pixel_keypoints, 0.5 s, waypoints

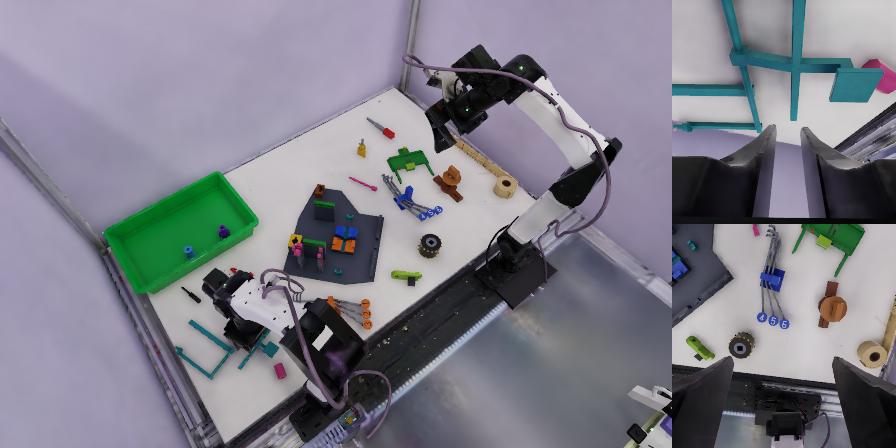R 281 -215 1044, -35 18 92, 73 -56 39, 87. L -215 289 989, -3 55 83, 84 47 -28, 24. Camera 1055, 0 -55 -83

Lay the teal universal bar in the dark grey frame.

R644341500 L402658503419692502404678503
